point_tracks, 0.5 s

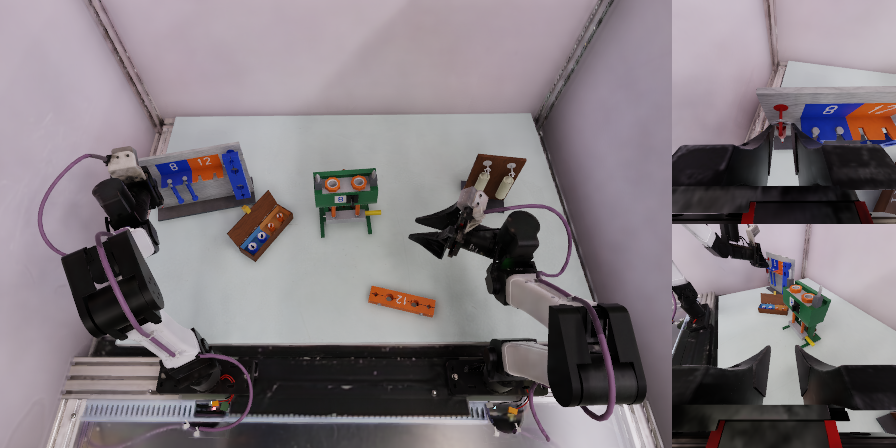R 173 8 888, -92 -34 22, 40 -79 47, 39. L -450 -99 1011, -20 -70 69, 98 -18 10, 25. Camera 960, -1 -51 -86
0: (475.3, 248.0, 0.862)
1: (414.2, 239.2, 0.874)
2: (422.9, 216.9, 0.902)
10: (140.7, 217.1, 0.928)
11: (156.3, 180.9, 1.013)
12: (137.1, 184.2, 1.009)

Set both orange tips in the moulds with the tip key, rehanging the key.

0: (475.3, 247.9, 0.862)
1: (414.3, 239.0, 0.875)
2: (422.9, 217.1, 0.901)
10: (140.7, 217.1, 0.928)
11: (151.1, 182.1, 1.013)
12: (142.6, 183.5, 1.011)
